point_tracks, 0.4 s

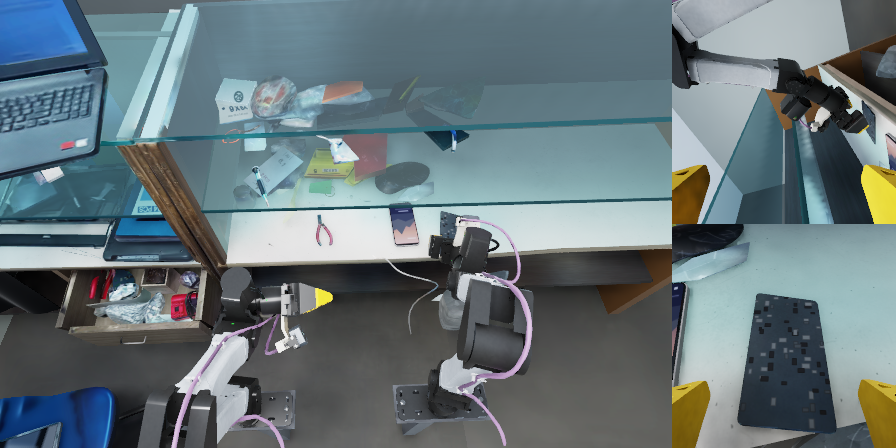R 321 45 1047, 12 -38 92, 99 11 -9, 91. L -20 154 813, 100 -4 0, 1 20 98, 92. Camera 956, -3 -54 -84
0: (463.9, 261.8, 0.937)
1: (435.0, 238.5, 1.052)
2: (477.4, 243.1, 1.042)
10: (268.4, 300.7, 0.813)
11: (326.9, 298.5, 0.868)
12: (325.2, 297.7, 0.758)

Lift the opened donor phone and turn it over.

0: (463.2, 258.7, 0.950)
1: (434.5, 235.6, 1.065)
2: (476.9, 240.1, 1.054)
10: (268.4, 300.6, 0.813)
11: (327.0, 298.5, 0.868)
12: (325.3, 297.7, 0.758)
